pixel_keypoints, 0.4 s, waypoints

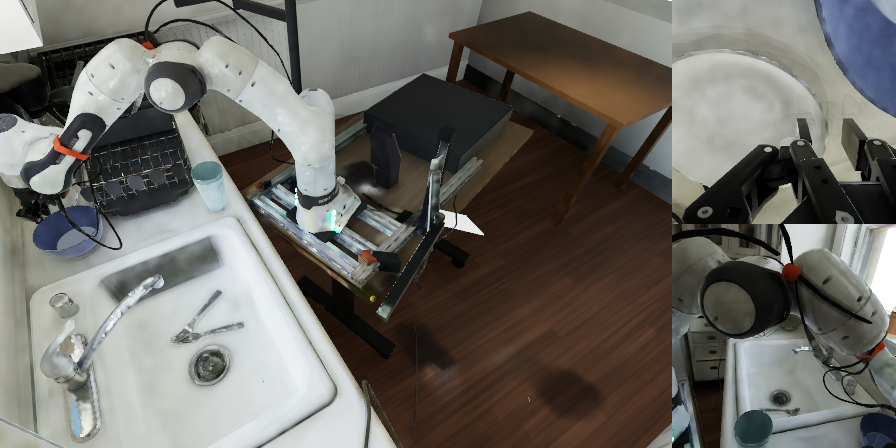R -856 -21 1134, -27 61 75, -2 77 -64, 30. Camera 864, 0 -67 -74

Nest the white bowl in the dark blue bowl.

R197452508214485505206501511
